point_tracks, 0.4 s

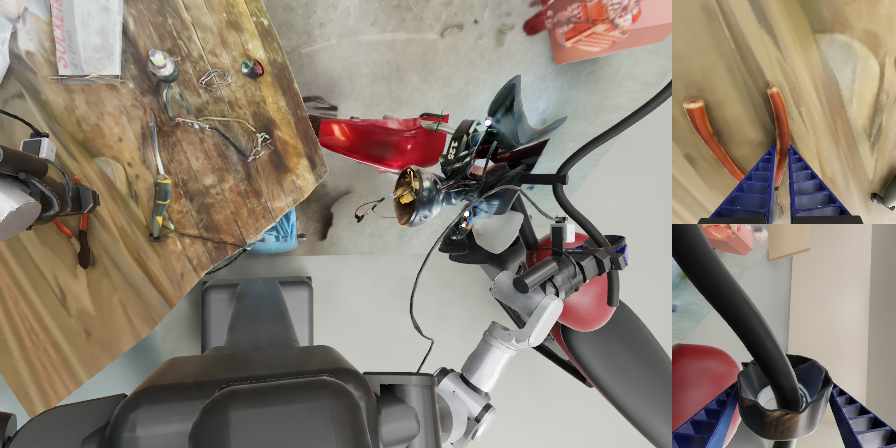R 636 53 807, 83 -42 38, 40 -5 -92, 82. L -516 -36 695, -23 -3 97, 96 -15 22, 14. Camera 810, 23 3 -97
0: (575.5, 270.1, 0.762)
1: (581.2, 246.0, 0.854)
2: (629.2, 246.6, 0.761)
10: (48.7, 204.9, 0.579)
11: (92.8, 205.3, 0.699)
12: (73.9, 207.7, 0.692)

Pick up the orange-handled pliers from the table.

0: (574.3, 270.4, 0.765)
1: (575.6, 246.3, 0.866)
2: (633.4, 247.1, 0.754)
10: (48.6, 204.9, 0.579)
11: (88.8, 205.8, 0.698)
12: (77.8, 207.2, 0.693)
